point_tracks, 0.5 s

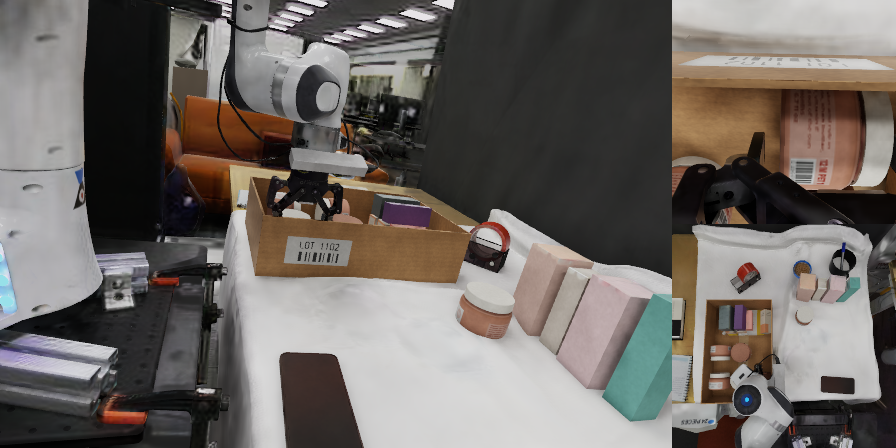R -73 15 788, -18 93 31, -94 -8 -33, 89. Camera 347, 19 -93 -31
0: (309.9, 173.7, 0.751)
1: (325.6, 233.1, 0.806)
2: (273.6, 229.2, 0.770)

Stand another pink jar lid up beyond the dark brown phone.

0: (310.0, 173.5, 0.751)
1: (313.6, 232.0, 0.797)
2: (286.9, 230.1, 0.779)
